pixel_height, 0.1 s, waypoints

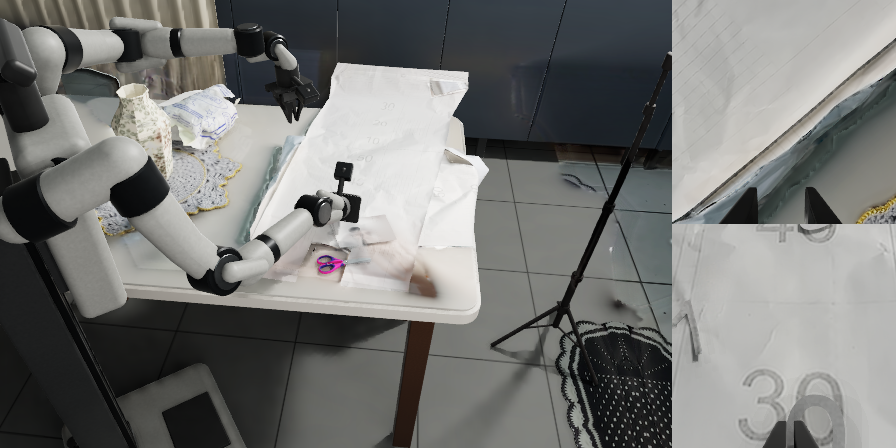R 25 955 1107, 18 59 79, 98 1 -22, 2. L -106 768 1223, 7 99 -13, -83 -1 -55, 17. Camera 985, 0 68 73, 100 0 0

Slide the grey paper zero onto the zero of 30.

R345201037502497498498 L292118217500499499501
